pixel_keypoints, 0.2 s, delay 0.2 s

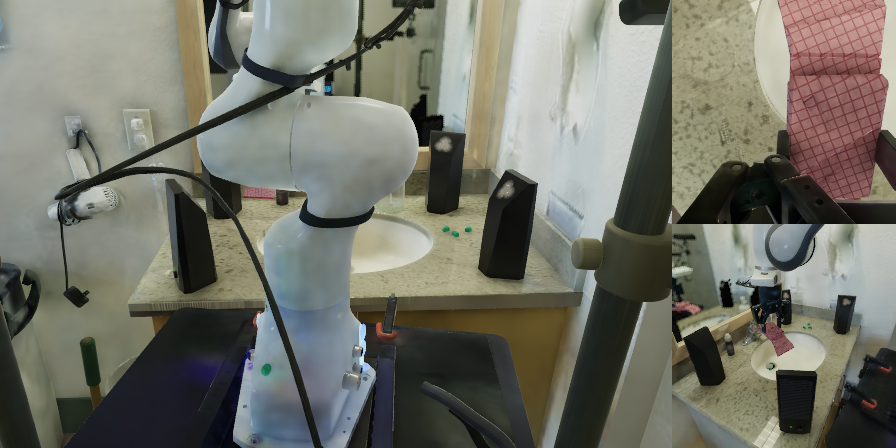R -127 -137 1138, -1 90 43, 91 18 -36, 60. Camera 526, 0 -91 -40

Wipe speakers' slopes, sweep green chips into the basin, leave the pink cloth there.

R507267554502342552510349552
